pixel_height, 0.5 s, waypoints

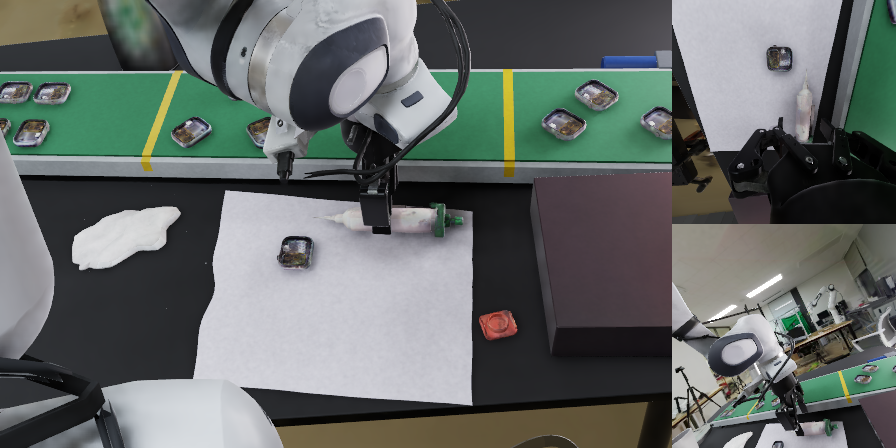R -18 692 608, 0 100 2, 14 -2 99, 68. Camera 748, -8 76 64, 99 11 0

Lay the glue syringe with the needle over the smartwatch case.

R393216027497500501501
